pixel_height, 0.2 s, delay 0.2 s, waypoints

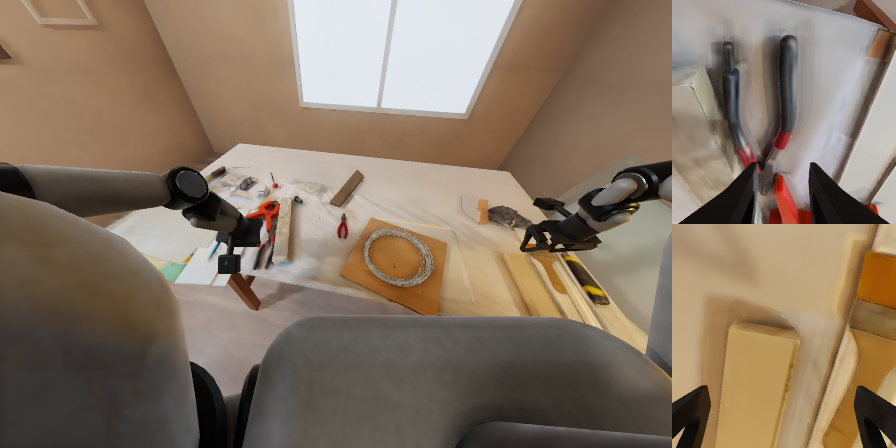R 574 424 320, 0 99 16, 100 0 -1, 77. L -238 433 341, 1 96 27, -100 1 0, 27. Base. Camera 502, 0 72 70, 100 -1 0

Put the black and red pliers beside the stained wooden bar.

R539249077500500499500 L252245068500500500501 B500500500
